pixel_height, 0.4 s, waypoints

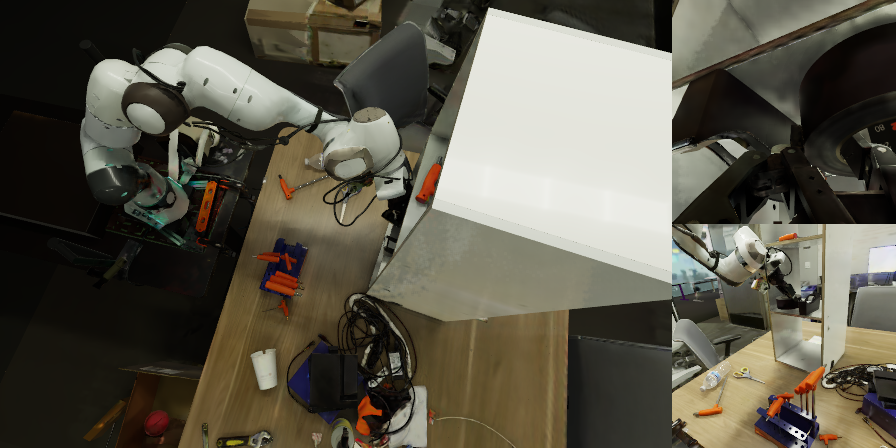R 205 895 286, 39 80 -44, 73 1 68, 29. Camera 1271, 0 95 30, 100 0 0

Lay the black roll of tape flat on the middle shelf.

R415226361503498500471
